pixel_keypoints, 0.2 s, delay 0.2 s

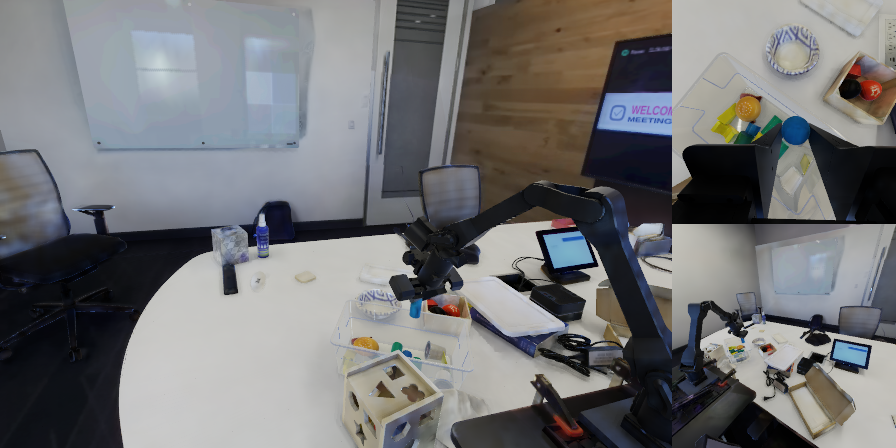R 212 196 903, -19 70 69, 93 -9 35, 24. Camera 671, 4 -94 -35

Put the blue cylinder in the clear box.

R594598523572638523583634519
